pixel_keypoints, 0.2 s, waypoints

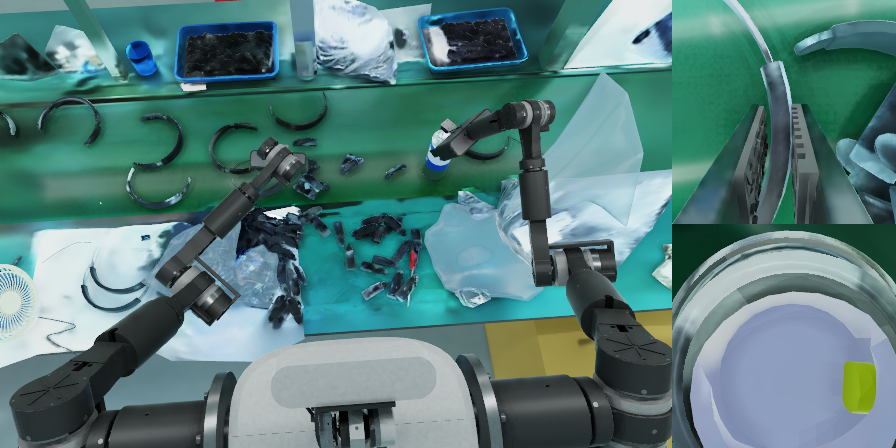R 289 -213 1282, -29 5 96, 72 -65 26, 66. L -145 -159 1384, 4 5 100, 100 6 -5, 11. Camera 1251, 0 -38 -92

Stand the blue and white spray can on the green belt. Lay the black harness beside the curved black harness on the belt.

R631370507598397508615373505 L442410510452421510445421509
